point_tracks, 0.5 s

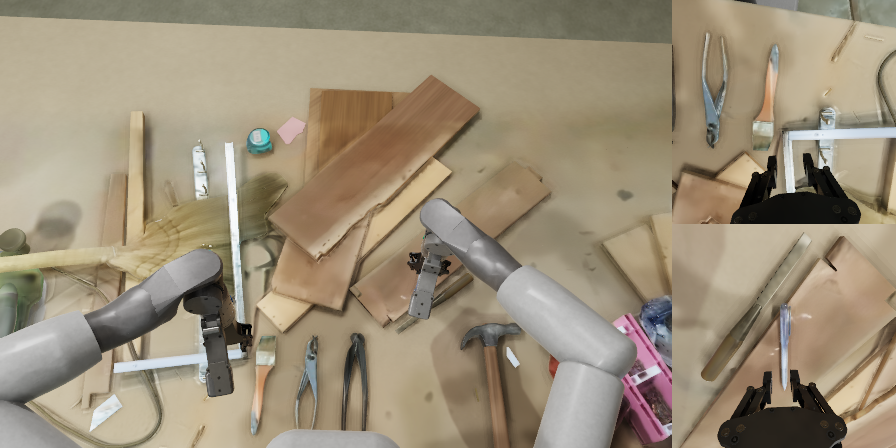R 199 105 1192, 2 37 93, -97 -21 11, 21. L -197 238 1033, 2 58 81, -99 13 -7, 31. Camera 1170, 0 -46 -89
0: (433.4, 254.1, 1.081)
1: (434.7, 273.4, 1.190)
2: (416.3, 269.3, 1.195)
10: (221.1, 320.7, 0.936)
11: (220.0, 350.0, 1.031)
12: (246.7, 346.0, 1.035)

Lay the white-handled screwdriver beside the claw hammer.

0: (430.6, 251.5, 1.083)
1: (432.0, 271.1, 1.193)
2: (414.0, 266.8, 1.197)
10: (221.2, 320.6, 0.936)
11: (220.0, 350.0, 1.031)
12: (246.9, 346.0, 1.035)
